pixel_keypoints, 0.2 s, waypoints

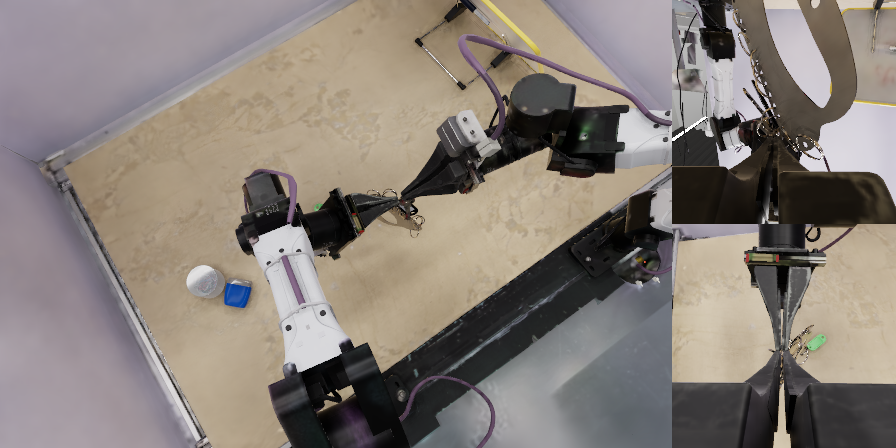R 110 -48 625, -90 40 14, -37 -90 21, 2. L 82 -30 646, 84 -22 49, -38 -89 25, 2. Camera 809, 0 -24 -97

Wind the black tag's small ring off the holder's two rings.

R649402499576462502570446500 L486497497551463495555478497
